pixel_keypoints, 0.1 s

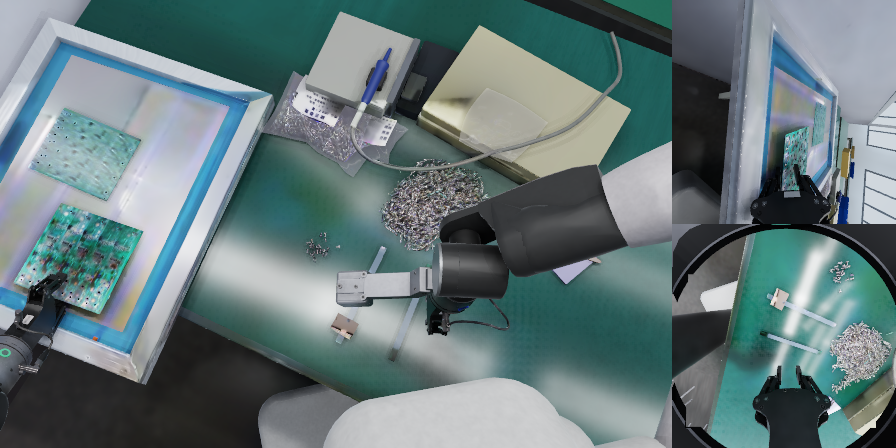R 140 125 990, 0 29 96, 7 -95 29, 26. L -422 99 1039, 13 -52 84, 12 -84 -54, 25. Camera 1070, 0 -29 -96

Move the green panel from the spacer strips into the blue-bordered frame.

R607604500594653499595603501 L183678494223582495226621497
